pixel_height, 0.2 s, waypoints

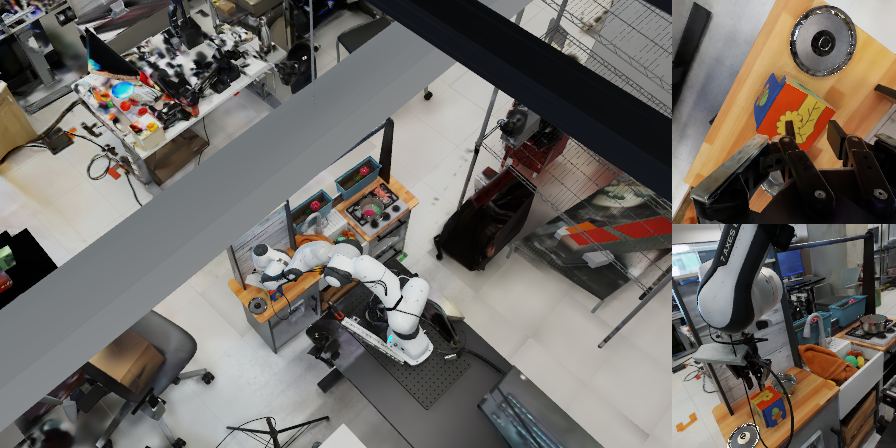R -316 2860 1367, 0 100 0, -95 0 30, 39. Camera 3153, 1 86 51, 100 -1 0

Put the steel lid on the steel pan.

R259292275500500500501
